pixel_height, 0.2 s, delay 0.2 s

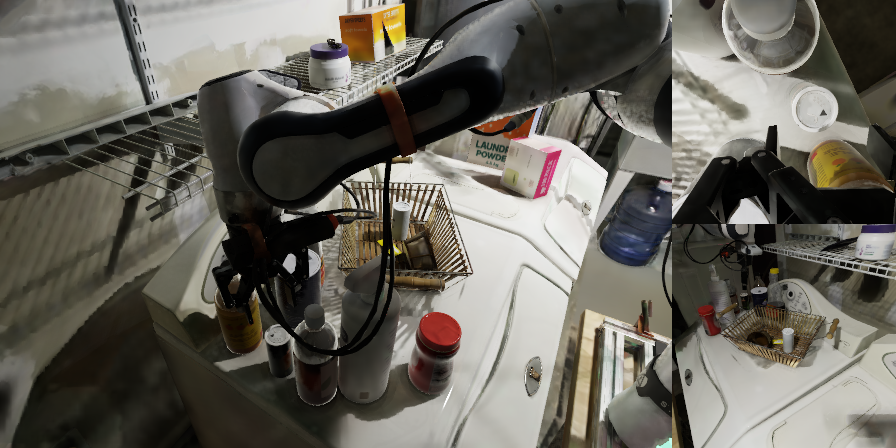R -101 467 411, 8 98 -16, -87 -1 -49, 64. Camera 593, 0 59 81, 100 0 0

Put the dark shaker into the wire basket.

R277333082499501498499
